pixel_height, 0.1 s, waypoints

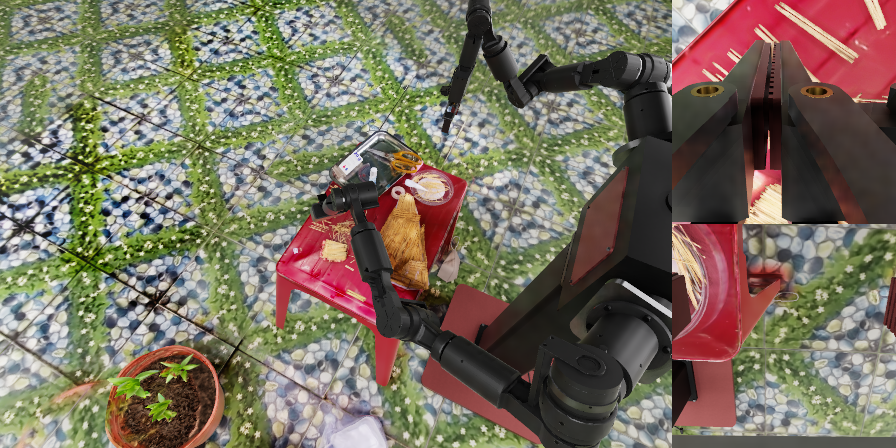R 392 1023 1047, 1 100 -2, 44 2 90, 86. L -35 1139 741, -13 89 44, 96 -1 29, 1. Camera 1192, 1 85 53, 100 -1 0

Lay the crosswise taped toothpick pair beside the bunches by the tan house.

R449123169 L338239060501475500499
